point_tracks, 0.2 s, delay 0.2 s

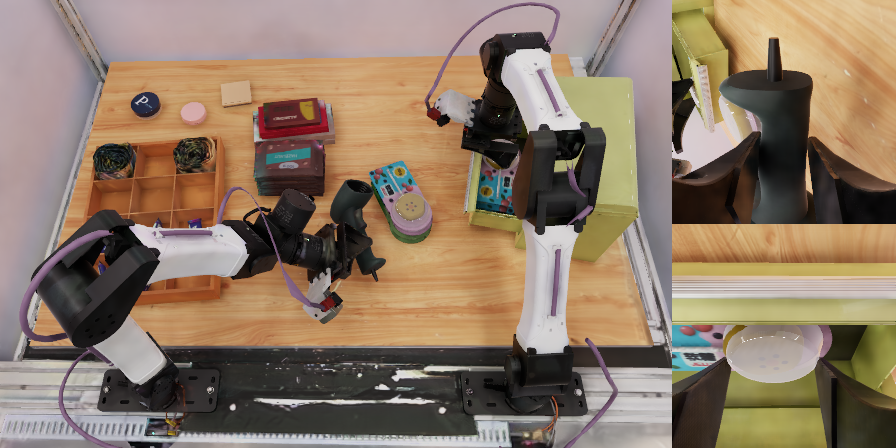R 325 -145 1041, 4 48 88, 22 -86 46, 62. L 42 44 958, 83 26 49, -55 49 67, 35. Camera 936, -3 -48 -88
0: (519.1, 108.3, 0.935)
1: (501.5, 166.6, 1.022)
2: (504.5, 132.9, 1.059)
10: (301.8, 231.8, 0.899)
11: (350.7, 255.5, 0.977)
12: (368.7, 241.3, 0.940)

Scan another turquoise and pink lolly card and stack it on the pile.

0: (523.6, 105.9, 0.928)
1: (505.7, 162.2, 1.018)
2: (508.2, 133.2, 1.050)
10: (301.8, 231.8, 0.899)
11: (356.3, 251.2, 0.965)
12: (362.8, 246.1, 0.951)
